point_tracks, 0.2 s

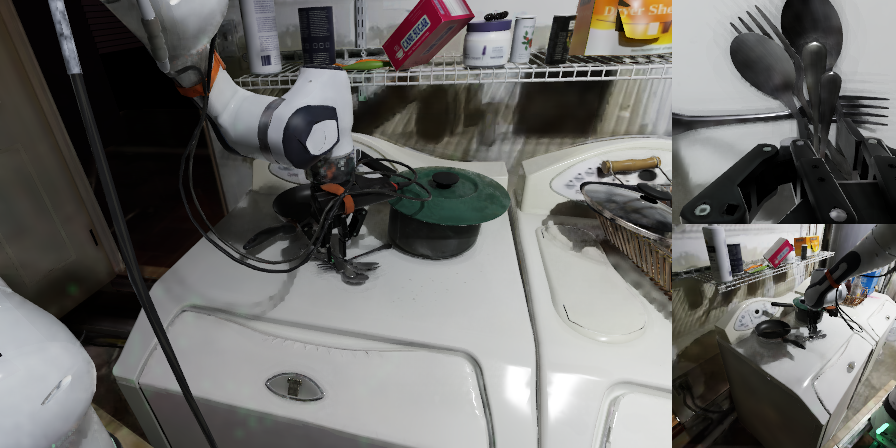R -1 58 743, 6 85 51, -91 27 -33, 28. Camera 456, -6 -86 -51
0: (331.5, 198.9, 0.682)
1: (346.7, 249.8, 0.751)
2: (324.4, 257.0, 0.735)

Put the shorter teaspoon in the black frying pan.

0: (332.1, 200.3, 0.683)
1: (347.2, 251.0, 0.753)
2: (324.9, 258.0, 0.737)
